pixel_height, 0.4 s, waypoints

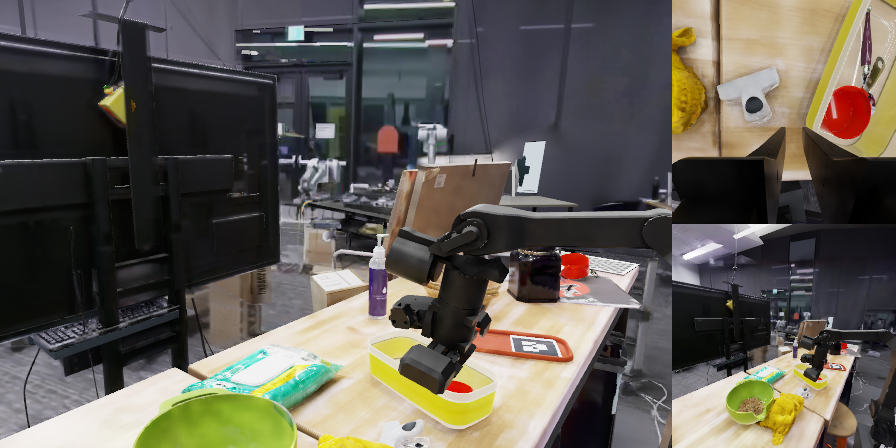R 151 339 603, -11 97 22, 57 -12 81, 15. Camera 432, 0 18 98, 100 -1 0

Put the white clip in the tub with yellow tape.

R422406080500460495501
